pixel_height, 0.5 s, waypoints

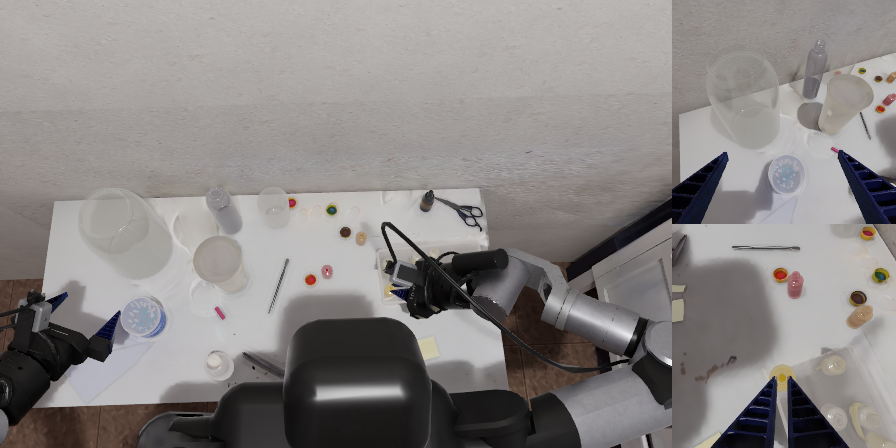R 118 1156 261, -62 77 15, 24 0 97, 11. L -435 973 188, 27 56 78, 95 -2 -32, 103. Camera 1254, 0 94 33, 100 0 0

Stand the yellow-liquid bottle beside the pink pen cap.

R300302094500499500489
